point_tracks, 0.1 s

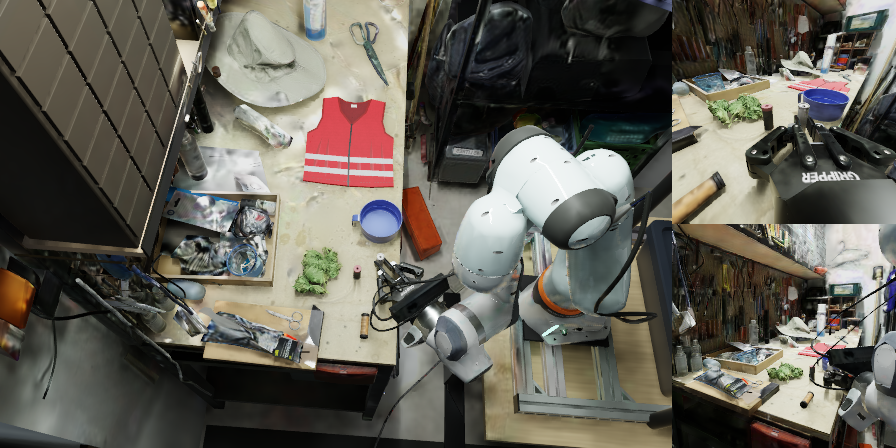R 110 97 1337, -57 -64 52, 82 -52 26, 17. Camera 1265, 0 -46 -89
0: (413.2, 298.9, 1.275)
1: (375.4, 268.0, 1.332)
2: (387.6, 259.7, 1.342)

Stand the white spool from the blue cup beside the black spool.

0: (412.7, 299.4, 1.273)
1: (377.6, 266.5, 1.333)
2: (384.3, 261.9, 1.338)
